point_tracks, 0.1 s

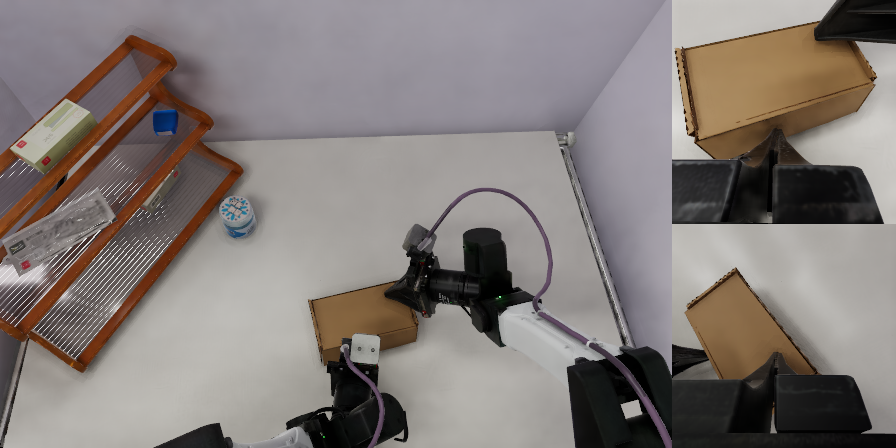R 99 123 894, -87 -6 49, 38 -70 60, 0. L 41 228 876, 14 -65 75, 99 8 -11, 0. Camera 918, 1 -46 -89
0: (456.4, 300.7, 0.835)
1: (388.8, 296.4, 0.888)
2: (392.3, 287.7, 0.900)
10: (351.5, 417.1, 0.786)
11: (364.8, 353.9, 0.875)
12: (353.5, 352.6, 0.877)

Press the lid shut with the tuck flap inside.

0: (456.3, 300.6, 0.836)
1: (388.8, 296.2, 0.888)
2: (392.2, 287.5, 0.900)
10: (354.0, 415.3, 0.784)
11: (365.1, 351.5, 0.873)
12: (353.7, 350.6, 0.875)
